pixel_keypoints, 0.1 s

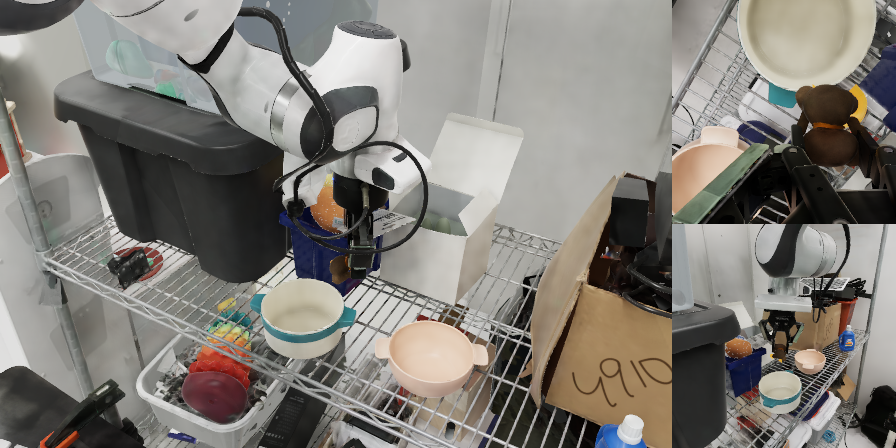R 31 55 894, -2 79 61, -6 -61 79, 40. Camera 672, 0 -83 -55

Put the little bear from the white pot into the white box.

R546421456550529486550515451
